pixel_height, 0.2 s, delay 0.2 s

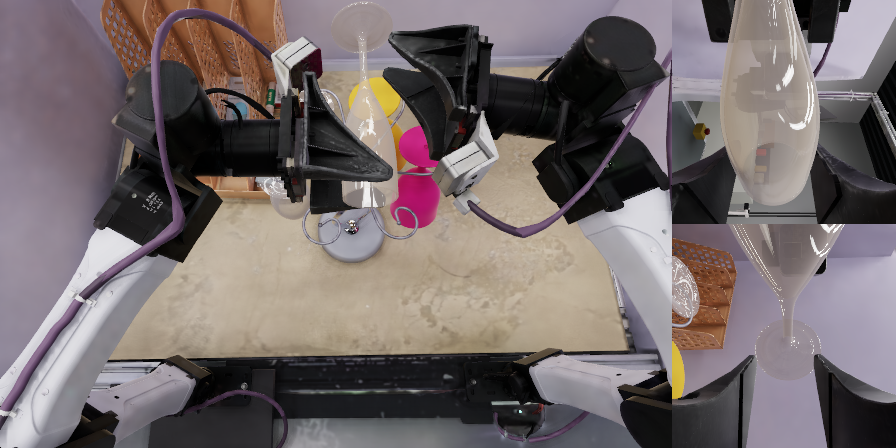R 62 336 294, -98 1 18, 0 -100 2, 47. L 34 332 153, 100 0 0, 0 -100 2, 53. Camera 801, -1 95 31, 100 1 0

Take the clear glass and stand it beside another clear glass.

R387064468500495500499 L375179470500500500459
